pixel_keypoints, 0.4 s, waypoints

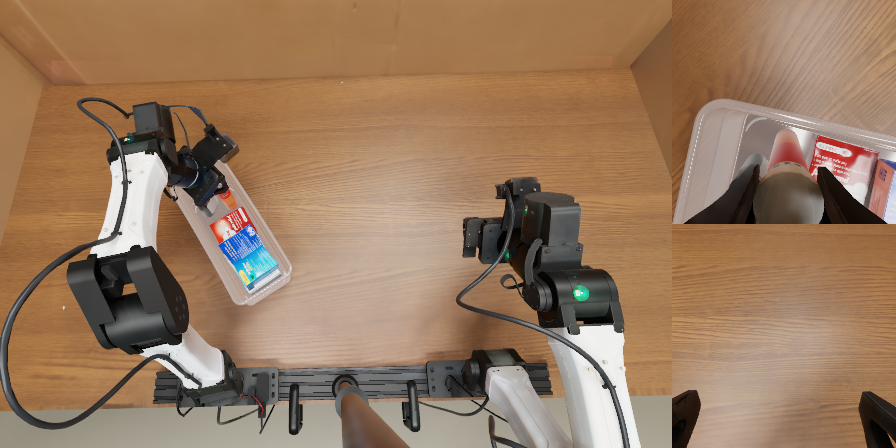R 273 0 706, -2 -33 94, 100 -3 1, 94. L -248 -88 853, 27 6 96, 73 64 -24, 33. Camera 900, -1 -34 -94

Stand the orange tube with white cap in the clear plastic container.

R688542501622502500690499500 L344420495392453493369422499
